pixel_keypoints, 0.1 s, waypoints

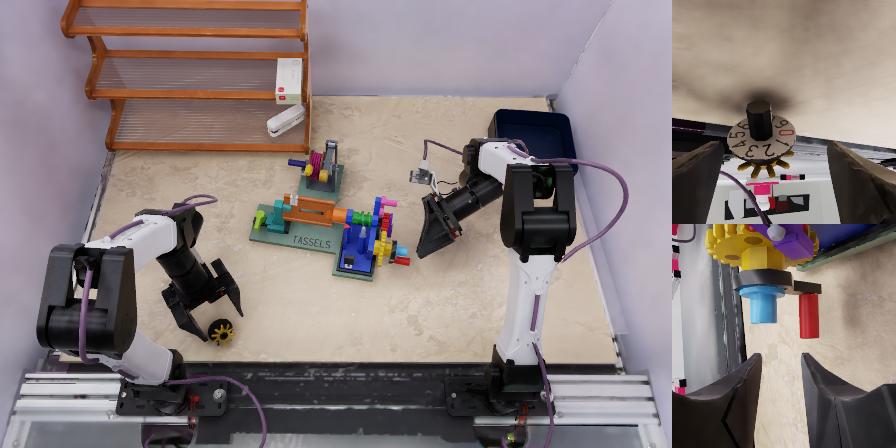R 174 50 992, -84 52 15, 10 -12 99, 29. L -229 192 954, 24 70 68, 81 -52 25, 78. Camera 966, 1 -48 -88

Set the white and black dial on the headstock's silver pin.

R636493492586542492584538487 L360596510407629512362673507
